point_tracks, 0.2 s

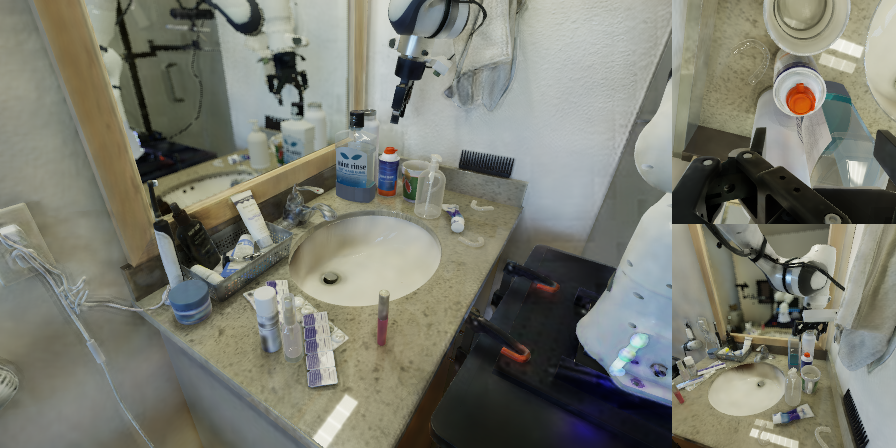R 175 -300 1002, -15 82 55, -34 48 -81, 80. Camera 489, -1 -86 -50
0: (408.1, 75.2, 0.936)
1: (400.5, 115.5, 1.043)
2: (393.5, 123.7, 0.962)

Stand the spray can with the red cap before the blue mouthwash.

0: (407.4, 75.9, 0.939)
1: (400.0, 116.0, 1.045)
2: (392.9, 124.3, 0.964)
